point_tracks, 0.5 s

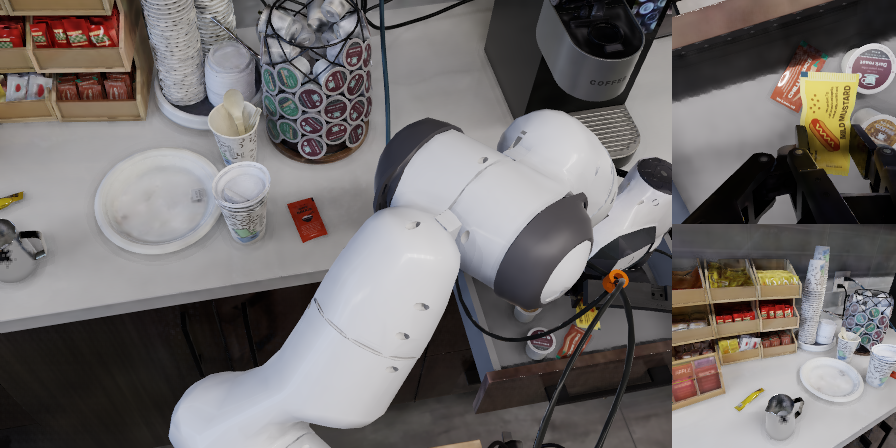R 424 131 1286, -2 57 82, -100 -9 3, 35. Camera 1107, 0 -55 -83
0: (609.4, 263.6, 1.188)
1: (603.2, 302.8, 1.286)
2: (570.4, 299.8, 1.287)

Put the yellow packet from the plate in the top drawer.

0: (647.7, 286.8, 1.235)
1: (630.6, 320.8, 1.334)
2: (619.0, 320.0, 1.335)
